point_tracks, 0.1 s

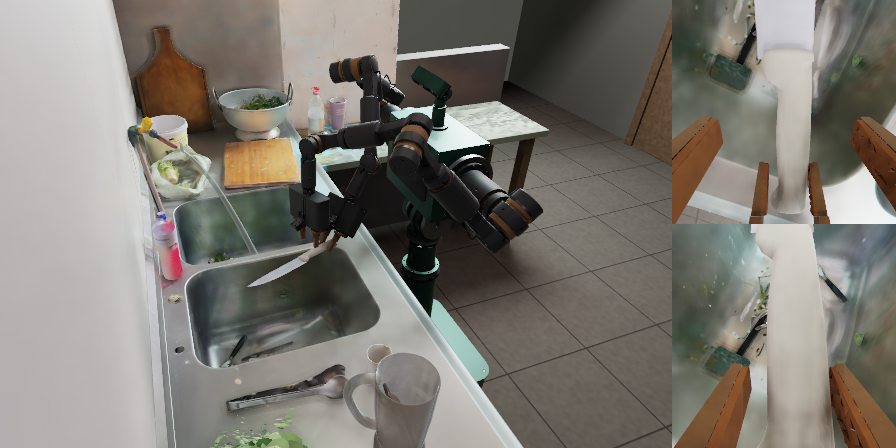R -29 62 1497, -45 89 7, -62 -37 69, 32. L -77 43 1439, -1 89 46, -62 -37 69, 55. Camera 1271, 0 -83 -57
0: (344.4, 209.1, 1.489)
1: (331.8, 248.1, 1.479)
2: (321.2, 241.3, 1.515)
10: (308.9, 201.3, 1.384)
11: (302.0, 234.1, 1.465)
12: (317.2, 244.2, 1.413)

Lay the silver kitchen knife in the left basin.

0: (345.3, 209.5, 1.489)
1: (329.5, 246.5, 1.490)
2: (325.4, 243.8, 1.504)
10: (309.0, 201.4, 1.384)
11: (302.1, 234.0, 1.466)
12: (317.4, 244.3, 1.413)
